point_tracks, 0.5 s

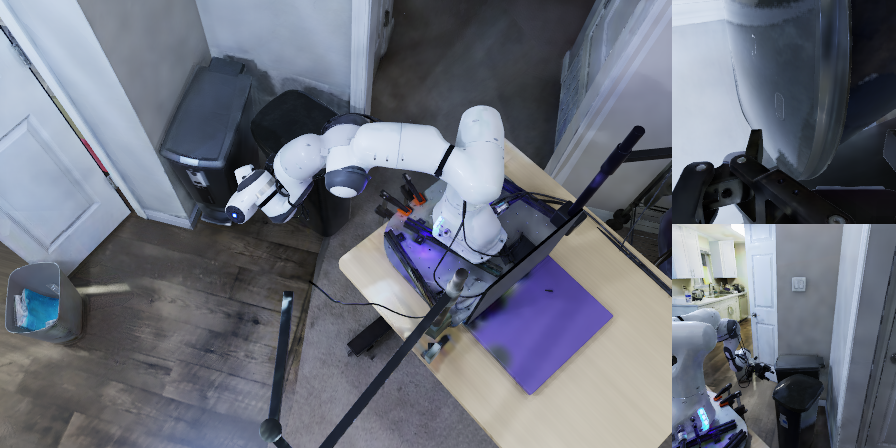R -215 -203 1999, 27 -50 82, -32 76 57, 88. Camera 1510, -1 -45 -89
0: (262.4, 181.7, 1.901)
1: (279.3, 154.1, 1.968)
2: (271.4, 178.8, 2.030)

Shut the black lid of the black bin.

done
